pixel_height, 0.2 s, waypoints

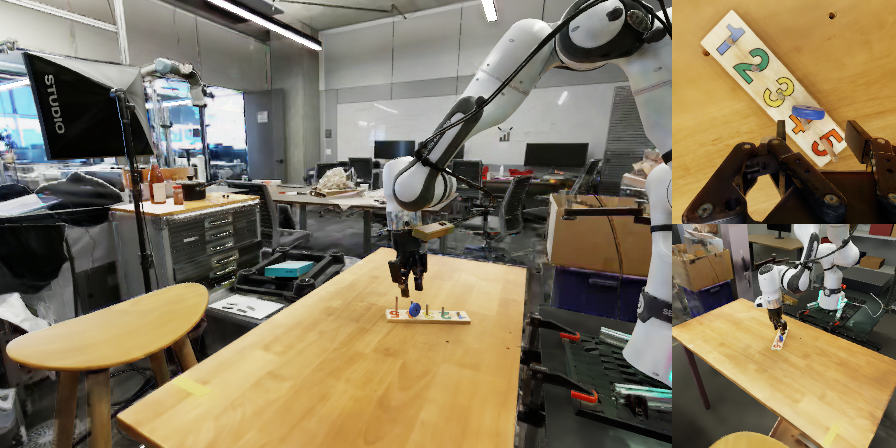R 200 363 842, 12 98 -13, -72 0 -69, 55. Camera 445, 0 21 98, 100 0 0

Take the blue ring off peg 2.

R414298061500500500499
